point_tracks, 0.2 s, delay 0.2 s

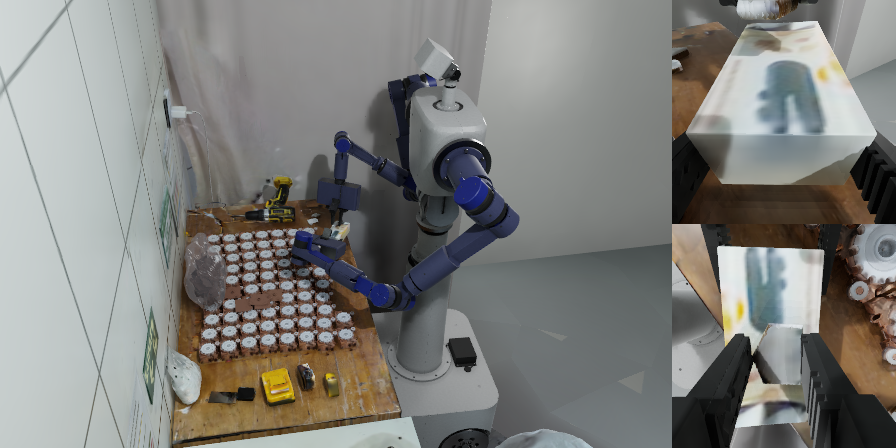R 1 -8 2132, -8 92 39, -93 -21 31, 20. L -12 56 2128, 37 -20 91, 92 23 -32, 52. Camera 1291, 0 -83 -56
0: (339.0, 190.2, 2.085)
1: (341.5, 222.9, 2.126)
2: (331.1, 220.5, 2.138)
10: (319.6, 247.5, 2.019)
11: (342.0, 242.0, 2.116)
12: (323.7, 237.2, 2.139)

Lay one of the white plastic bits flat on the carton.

0: (340.2, 192.8, 2.092)
1: (340.0, 224.6, 2.136)
2: (334.8, 223.5, 2.142)
10: (319.6, 247.6, 2.019)
11: (336.8, 240.6, 2.123)
12: (328.8, 238.5, 2.133)
